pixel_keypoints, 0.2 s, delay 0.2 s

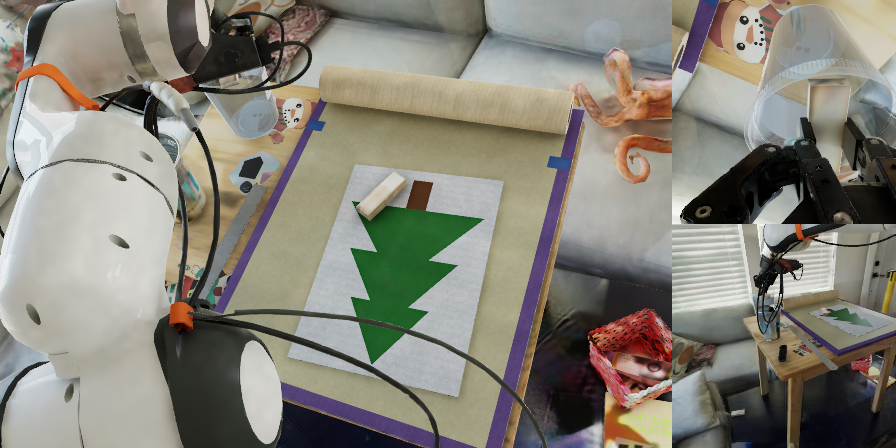R -166 -244 915, 14 14 98, -96 24 10, 26. Camera 724, -22 -52 -82

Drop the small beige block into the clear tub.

R366217519400268518388273515
